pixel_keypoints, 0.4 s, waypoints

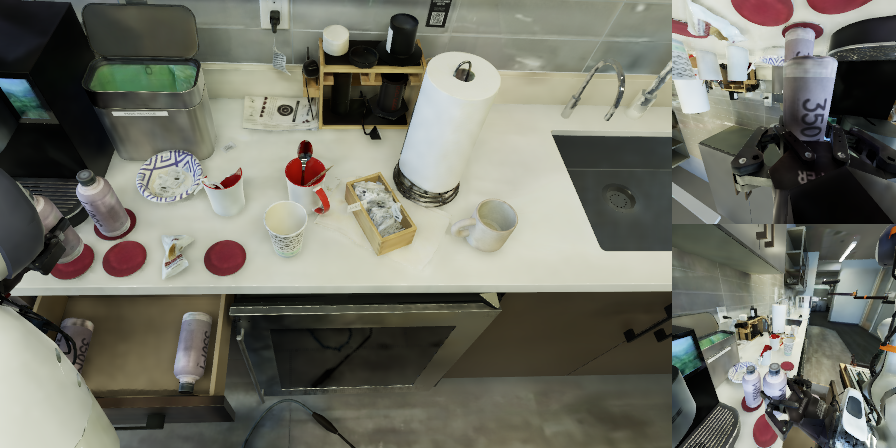R -518 -12 799, 32 -75 58, -95 -28 16, 65. Camera 1047, 5 -56 -82

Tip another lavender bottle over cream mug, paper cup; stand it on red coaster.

R172585569226511568206502558
